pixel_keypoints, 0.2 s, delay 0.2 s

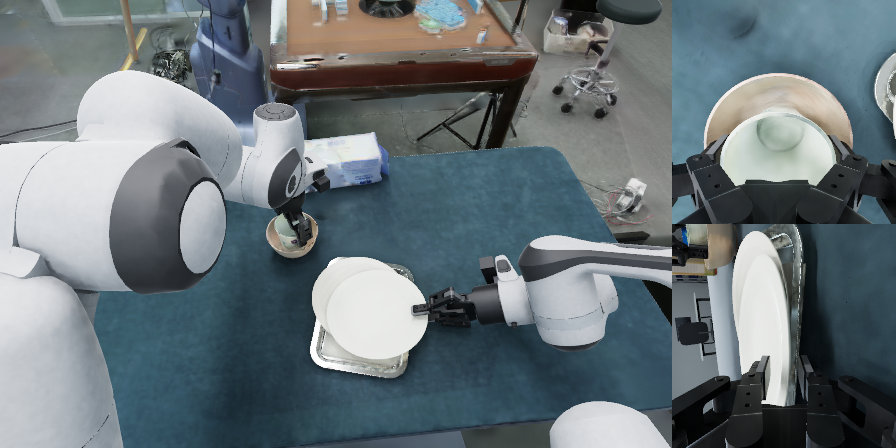R 178 183 843, -88 22 42, 46 59 67, 25. L -101 16 947, 0 63 78, 59 63 -50, 77. Camera 813, -1 -62 -79

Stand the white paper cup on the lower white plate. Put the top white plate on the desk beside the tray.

R646621500584627503590639498 L452457501467529503446492499
